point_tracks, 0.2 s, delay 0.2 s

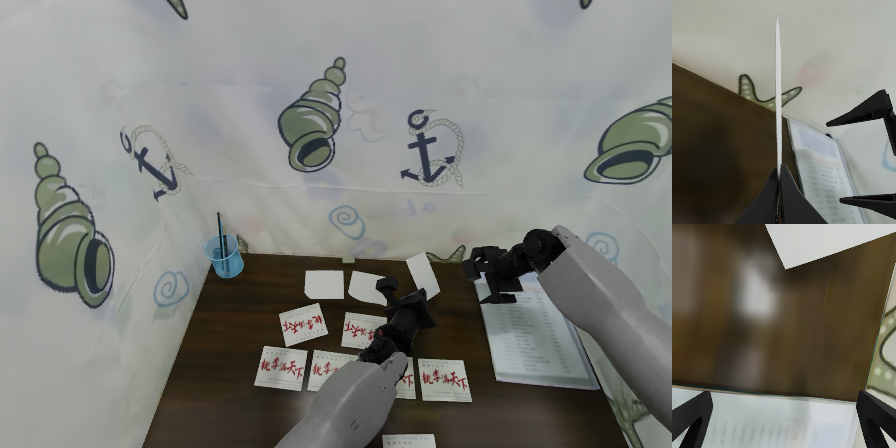R 351 146 821, -31 50 81, -12 -87 48, 90. L 206 165 788, 53 -45 72, 63 -35 -69, 1. Base. Camera 808, 0 -66 -75
0: (514.0, 263.9, 0.723)
1: (485.4, 305.1, 0.794)
2: (470.8, 262.7, 0.847)
10: (403.2, 327.8, 0.702)
11: (426.2, 292.7, 0.781)
12: (419.0, 294.5, 0.795)
base: (0.000, 0.000, 0.000)

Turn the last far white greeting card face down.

0: (514.0, 263.8, 0.723)
1: (485.5, 305.0, 0.794)
2: (470.8, 262.6, 0.847)
10: (405.3, 329.6, 0.706)
11: (426.3, 296.2, 0.791)
12: (421.0, 300.2, 0.803)
